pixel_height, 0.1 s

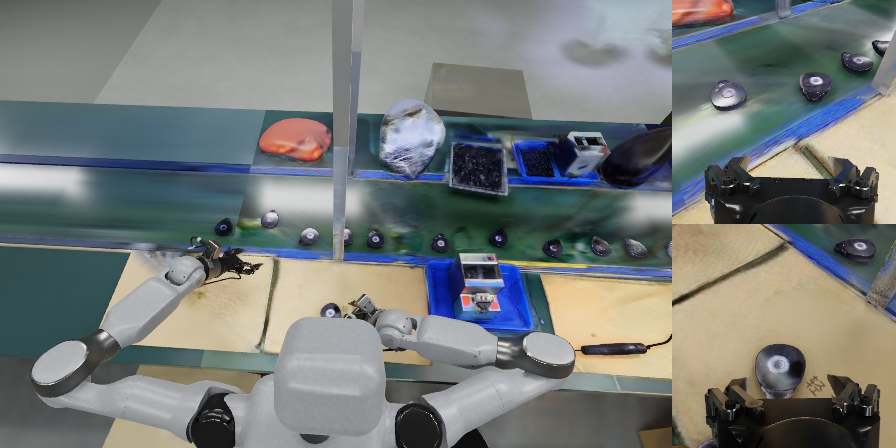R 11 1182 442, -47 78 42, 67 0 74, 87. L -298 1148 636, 45 70 56, 78 -1 -62, 87. Camera 1243, 0 83 56, 100 0 0

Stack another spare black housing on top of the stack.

R335312062500500500501 L253257095500500500501
